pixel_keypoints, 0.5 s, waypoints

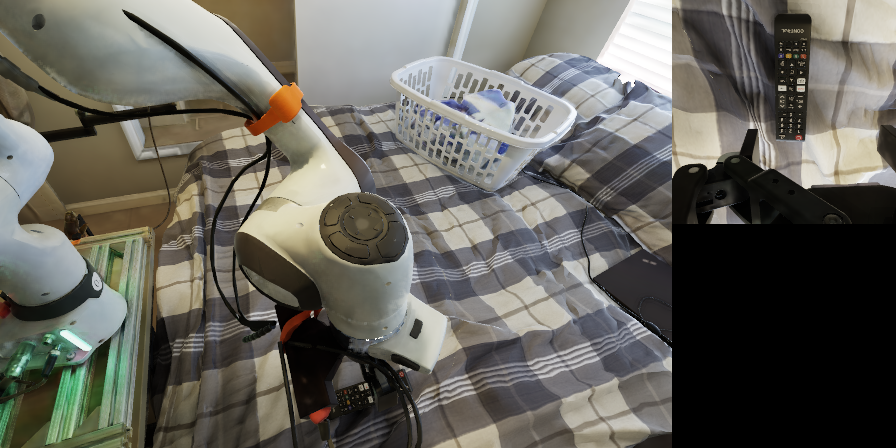R 48 219 526, 8 63 77, -31 -72 62, 87. Camera 779, 4 -69 -72

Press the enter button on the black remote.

done
